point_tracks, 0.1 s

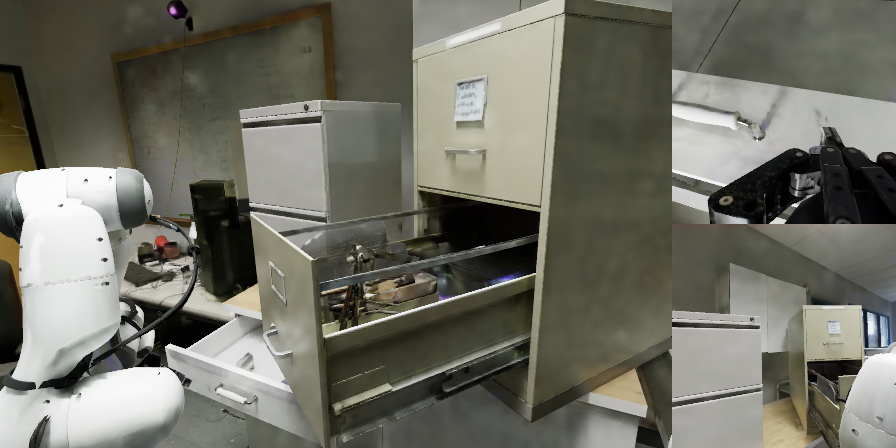R -416 444 1042, 59 57 58, -76 14 63, 0. Camera 589, -5 -97 -24
0: (149.7, 368.0, 0.973)
1: (189.1, 383.1, 1.036)
2: (185.5, 382.2, 1.049)

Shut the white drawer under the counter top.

0: (155.3, 371.2, 0.995)
1: (194.0, 384.8, 1.059)
2: (190.4, 383.8, 1.072)
